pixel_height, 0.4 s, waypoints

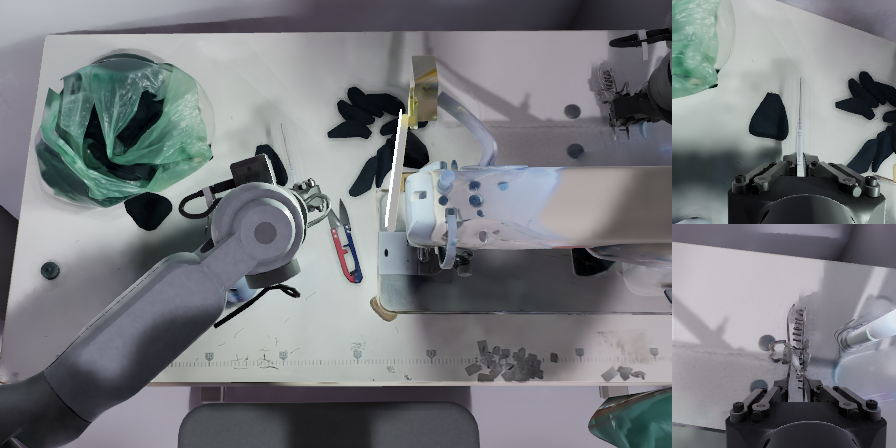R 398 1030 505, -3 97 24, 99 -1 16, 21. L -55 1039 404, 6 86 51, 94 -22 25, 9. Camera 1091, 0 95 32, 100 0 0

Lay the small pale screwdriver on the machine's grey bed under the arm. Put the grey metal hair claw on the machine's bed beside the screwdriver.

R634098213511504494479 L344268057502532502491
